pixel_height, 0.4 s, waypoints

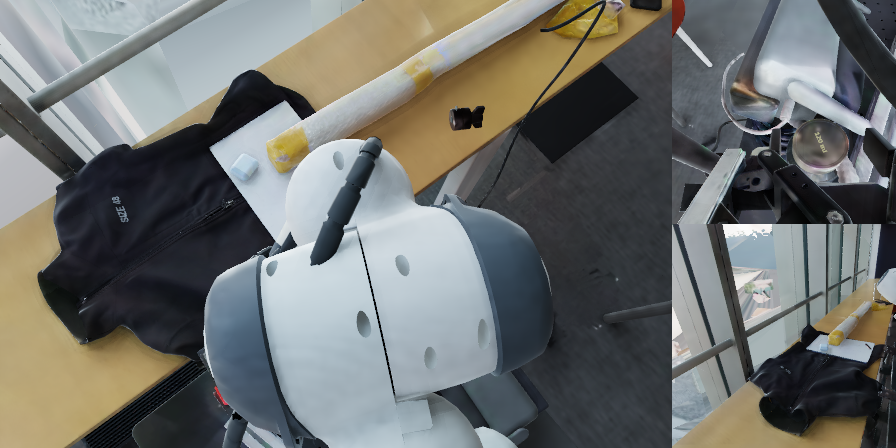R 149 952 134, 56 64 -54, -69 -1 -72, 71. Camera 1091, 0 95 31, 100 0 0

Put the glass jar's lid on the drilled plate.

R422325133502501502499
